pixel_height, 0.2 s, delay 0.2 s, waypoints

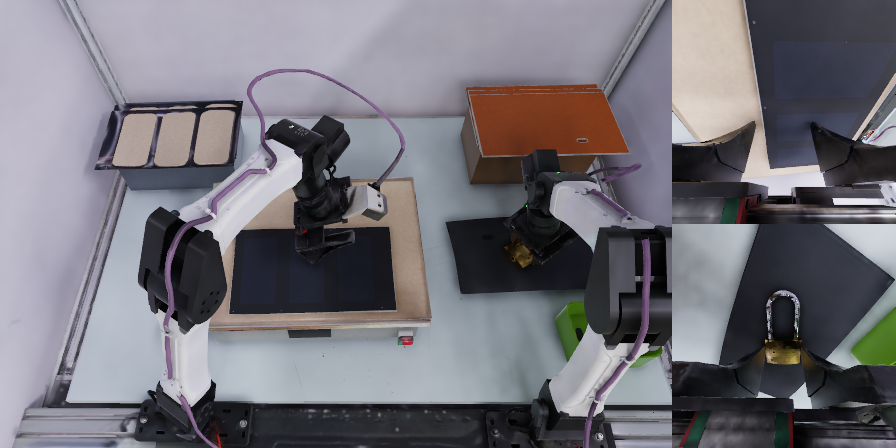R 375 891 508, 32 93 20, 51 1 -86, 56. L -49 796 478, 27 96 -7, 3 -8 -100, 86. Camera 937, -1 84 54, 100 2 0

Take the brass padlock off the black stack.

R526251040499499500459 L317262147489500499500
